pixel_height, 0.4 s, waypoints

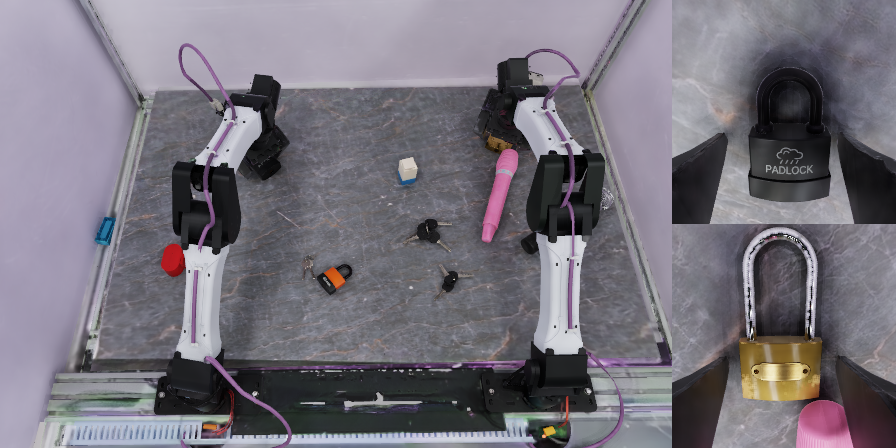R 362 957 736, 25 85 47, 90 -2 -44, 79. L -211 960 681, -30 90 30, 74 2 67, 80. Camera 979, -3 88 47, 100 3 0

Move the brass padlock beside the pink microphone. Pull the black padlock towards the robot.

R501138018501500500499 L260163020501500501499
